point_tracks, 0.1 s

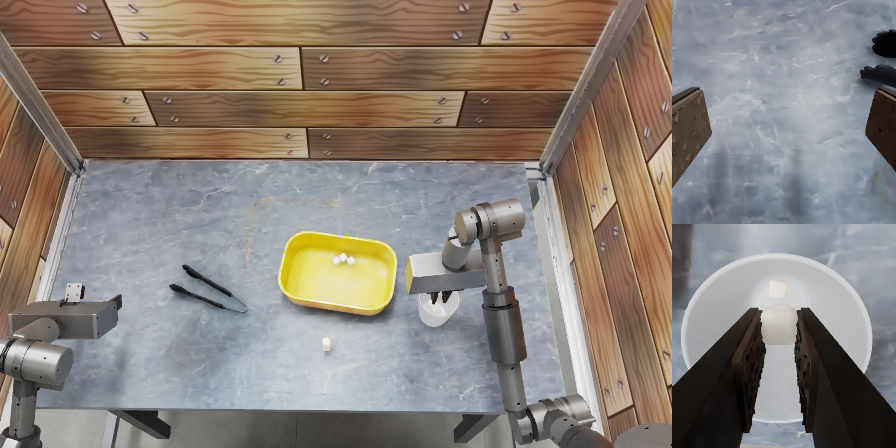R 210 146 1172, 1 48 87, 99 -10 4, 14. L -466 152 1114, 3 -12 99, 100 0 -3, 78. Camera 1188, -1 -49 -87
0: (448.2, 271.5, 1.067)
1: (430.6, 296.6, 1.171)
2: (447.1, 294.9, 1.172)
10: (64.9, 319.8, 0.995)
11: (120.5, 302.4, 1.113)
12: (70.5, 302.2, 1.116)

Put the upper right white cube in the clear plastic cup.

0: (445.8, 279.0, 1.095)
1: (430.0, 303.2, 1.199)
2: (444.0, 301.7, 1.200)
10: (63.8, 320.2, 0.996)
11: (119.4, 302.8, 1.114)
12: (69.4, 302.6, 1.116)
